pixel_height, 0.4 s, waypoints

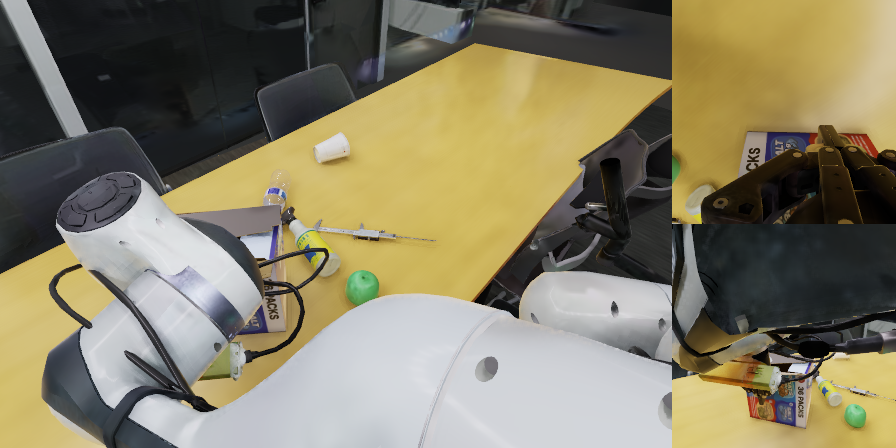R -197 539 322, -1 98 20, -100 1 -9, 0. Camera 780, 0 67 74, 100 0 0

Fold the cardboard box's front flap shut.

R209331192501502503501
